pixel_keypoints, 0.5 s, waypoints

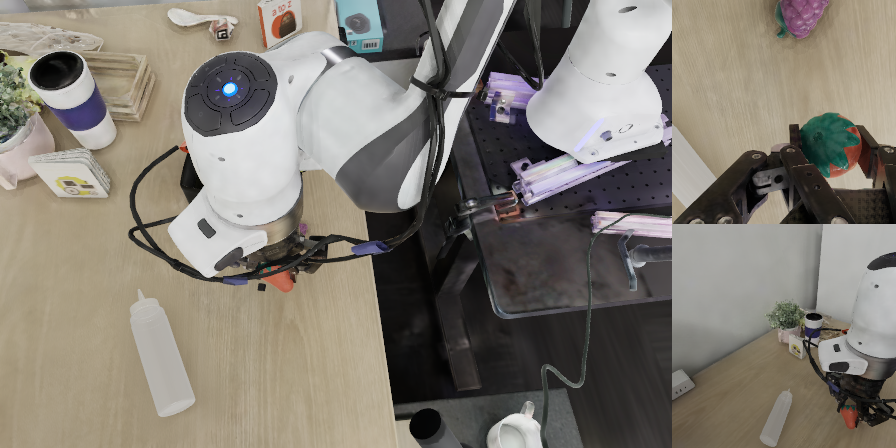R -78 61 674, -1 45 89, 100 8 -3, 43. Camera 757, 0 -48 -88

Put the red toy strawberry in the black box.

R366314645378397620392398622
